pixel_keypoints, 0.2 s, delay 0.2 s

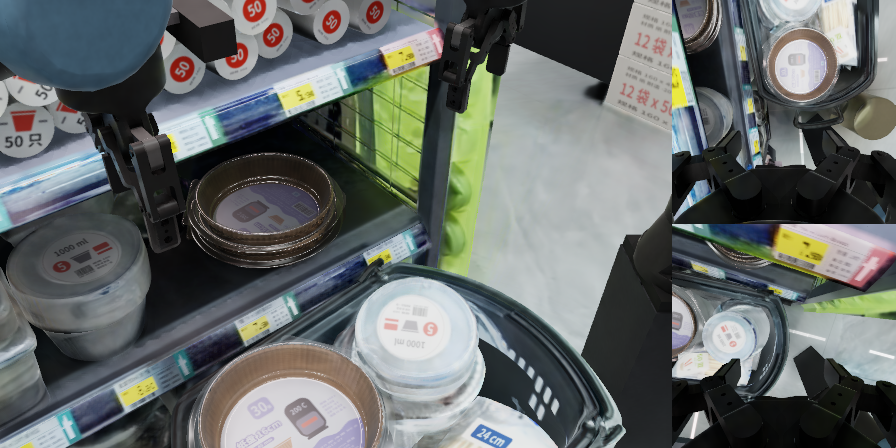R 156 -153 739, 1 72 70, 59 -56 58, 85. L -155 -11 538, 1 78 63, 55 52 -65, 85. Camera 649, 0 -77 -63

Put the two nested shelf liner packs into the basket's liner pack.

R593359508566497560579377529 L275276500
